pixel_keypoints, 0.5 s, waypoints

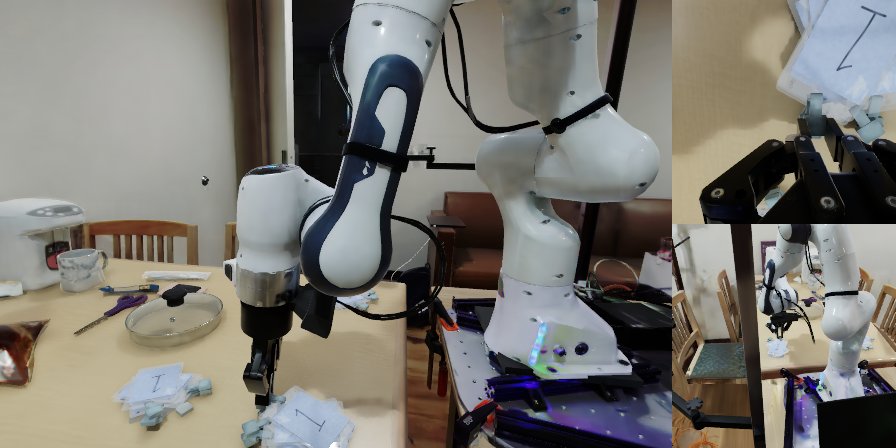R -110 259 527, -9 96 27, -7 27 -96, 20. Camera 417, 1 -97 -23

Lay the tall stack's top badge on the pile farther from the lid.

R441578630439667602437677644
